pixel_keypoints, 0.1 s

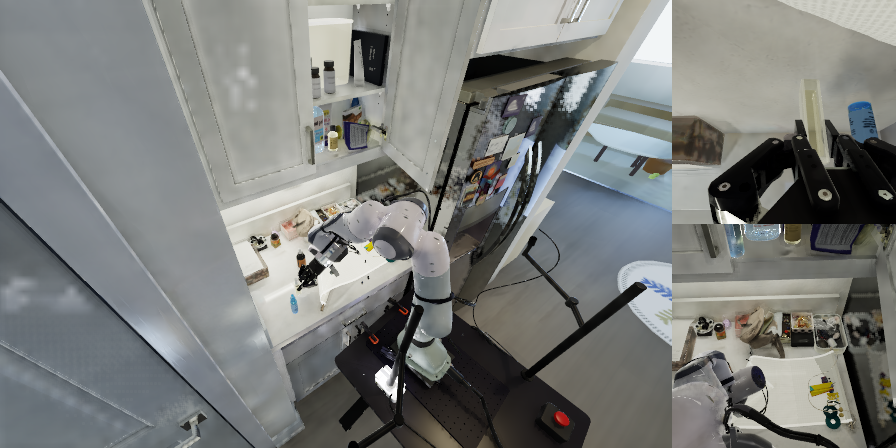R -175 292 1248, -66 74 16, 49 58 -66, 23. Camera 1099, 0 -75 -66

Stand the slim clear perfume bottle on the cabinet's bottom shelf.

R480559485463585480465589491
